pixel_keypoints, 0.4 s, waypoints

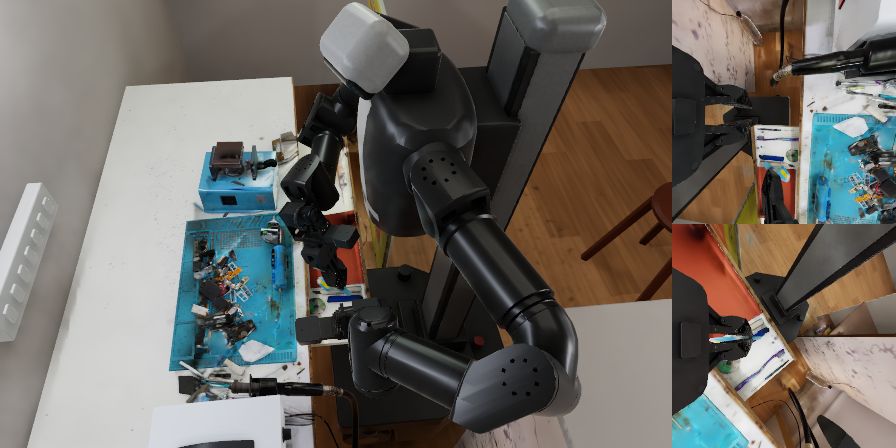R 15 158 1258, 39 71 58, -48 70 -53, 4. L 52 273 1082, -1 44 90, -10 -90 43, 21. Camera 1107, 0 -61 -79

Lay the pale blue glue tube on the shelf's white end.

R490558487511598489509605492 L526664500522671499524695501
